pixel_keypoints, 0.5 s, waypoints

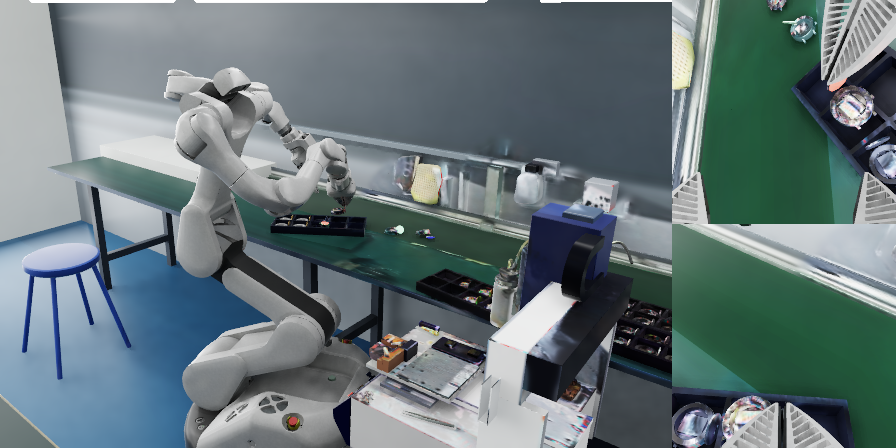R 32 -80 2266, 10 39 91, 100 -4 -9, 2. L -38 -171 2344, 61 72 34, -57 69 -44, 119. Camera 806, 0 -94 -34

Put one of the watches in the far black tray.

R507453508508473507510473508 L471400500480452500500417500
